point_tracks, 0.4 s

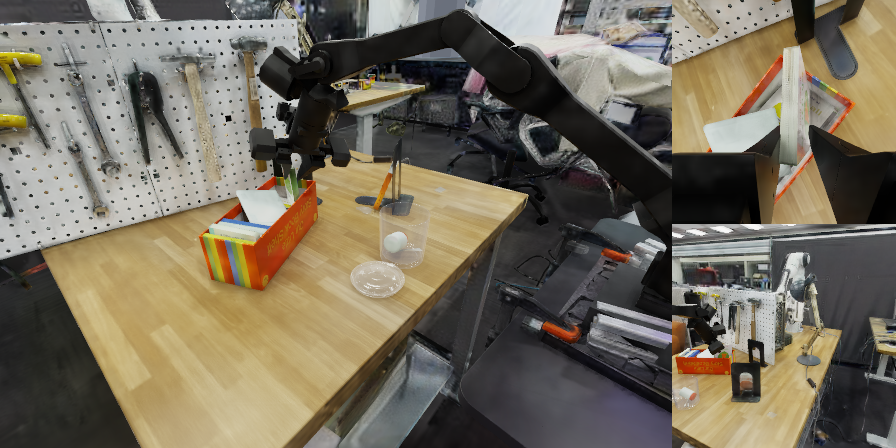R -88 -99 674, -33 58 74, 92 1 40, 23. Camera 382, -4 -86 -50
0: (308.5, 127.9, 0.585)
1: (282.2, 174.3, 0.666)
2: (302.8, 175.7, 0.683)

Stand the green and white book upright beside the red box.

0: (313.8, 126.7, 0.598)
1: (286.7, 174.6, 0.672)
2: (302.9, 176.1, 0.688)
